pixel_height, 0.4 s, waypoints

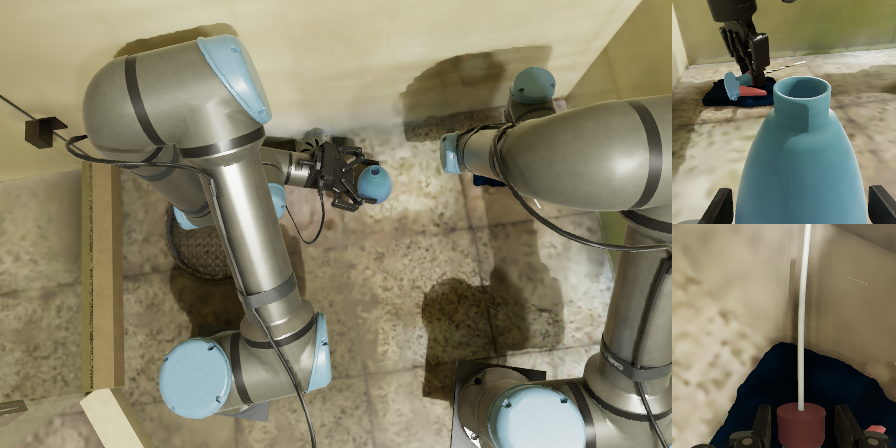R 334 1146 427, 9 98 -15, -84 0 -54, 46. L 22 1105 374, 93 37 -6, -6 -1 -100, 88. Camera 1171, -7 97 24, 100 7 0

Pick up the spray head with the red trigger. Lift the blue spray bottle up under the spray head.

R507164026500500501460 L377183065500500500460
